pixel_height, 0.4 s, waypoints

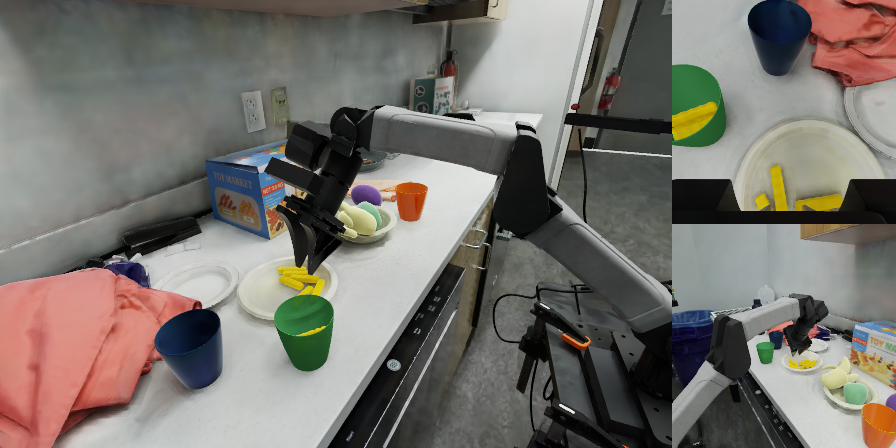R -65 315 470, -51 73 -46, -73 -9 67, 27. Camera 374, -2 45 89, 100 5 0

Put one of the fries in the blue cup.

R297284039498495501501
